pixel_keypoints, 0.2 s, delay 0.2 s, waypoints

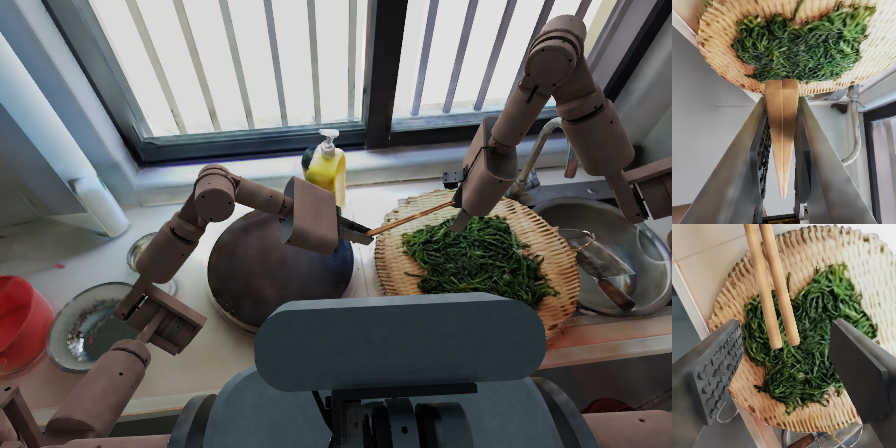R 241 -20 757, -11 58 81, 21 -78 59, 54. L 62 26 805, 84 31 45, -5 -78 62, 12. Camera 869, -2 -62 -78

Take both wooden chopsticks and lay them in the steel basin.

R594405469579497467575454472 L481491500529513495530524504
